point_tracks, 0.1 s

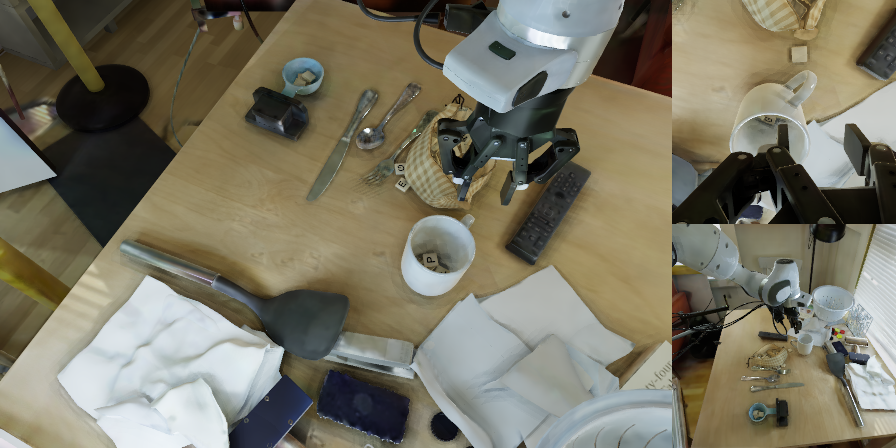R 171 -38 520, -1 60 80, 99 11 -7, 46. Camera 596, 0 -47 -88
0: (518.4, 107.5, 0.424)
1: (455.3, 188.6, 0.523)
2: (513.1, 194.5, 0.518)

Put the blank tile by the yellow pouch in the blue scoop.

0: (510.3, 91.9, 0.472)
1: (454.3, 176.1, 0.562)
2: (507.5, 180.6, 0.559)
